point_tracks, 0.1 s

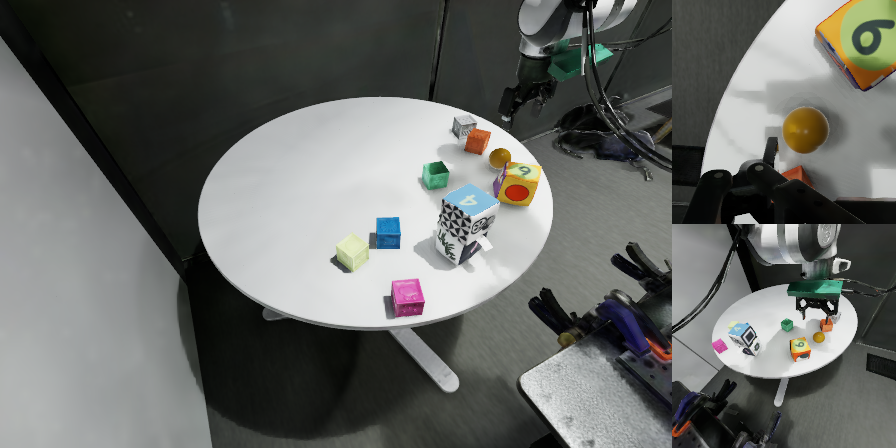R 457 -249 806, 13 70 70, -89 40 -24, 84. Camera 602, -8 -69 -71
0: (534.7, 73.9, 0.722)
1: (535.7, 116.8, 0.819)
2: (504.2, 130.4, 0.794)

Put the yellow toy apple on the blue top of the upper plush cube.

0: (522.5, 90.0, 0.779)
1: (522.2, 128.9, 0.879)
2: (492.8, 140.6, 0.851)
